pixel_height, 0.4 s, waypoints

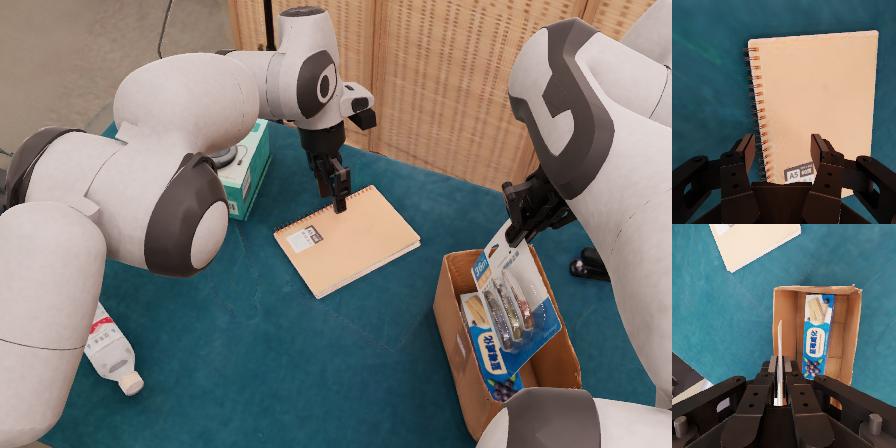R 228 709 520, -32 95 -6, 93 32 16, 4. L -7 952 776, 13 95 -28, 43 -30 -85, 50. Camera 1001, 0 80 60, 100 0 0

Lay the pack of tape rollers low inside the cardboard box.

R505278187500500500496 L331196050500500499501
